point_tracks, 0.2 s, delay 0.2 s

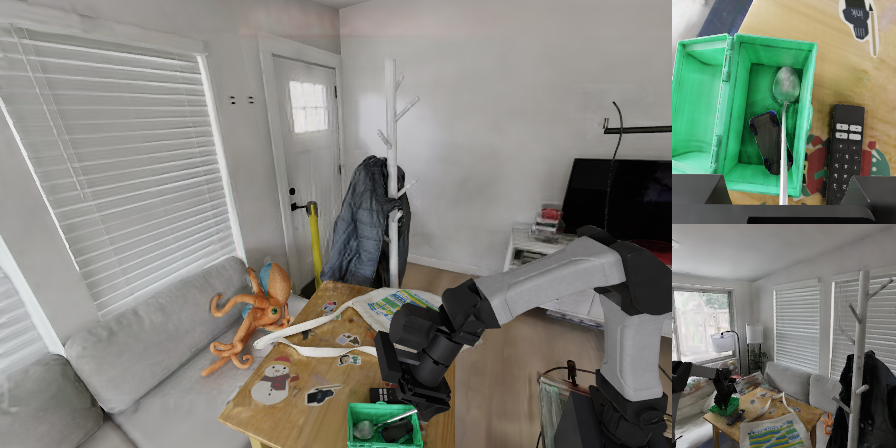R 178 372 544, -33 88 33, -3 -36 93, 30. Camera 621, -6 -93 -36
0: (452.4, 366.4, 0.504)
1: (428.6, 421.6, 0.521)
2: (420.2, 396.7, 0.567)

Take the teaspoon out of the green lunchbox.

0: (452.9, 365.5, 0.503)
1: (426.0, 412.8, 0.534)
2: (422.7, 402.9, 0.552)
